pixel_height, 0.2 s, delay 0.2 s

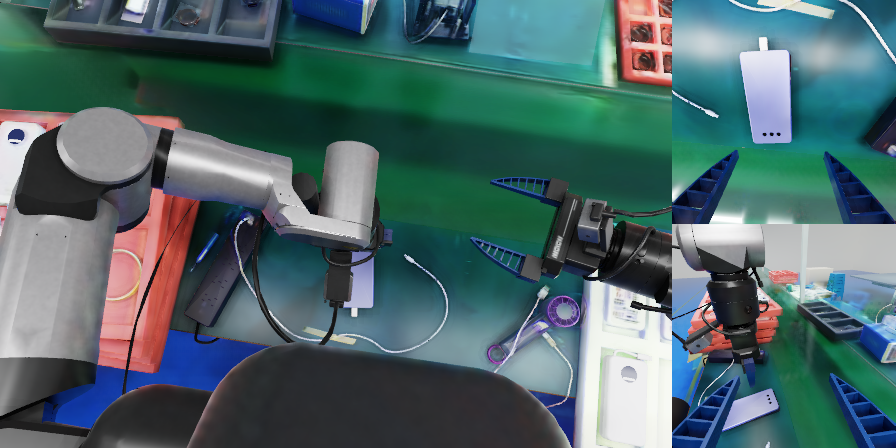R 223 658 179, -91 17 38, 39 0 92, 89. L 15 815 167, 0 100 0, -100 0 7, 88. Camera 948, 0 97 24, 100 0 0

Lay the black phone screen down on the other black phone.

R489213290500500500501 L342241140500500500501
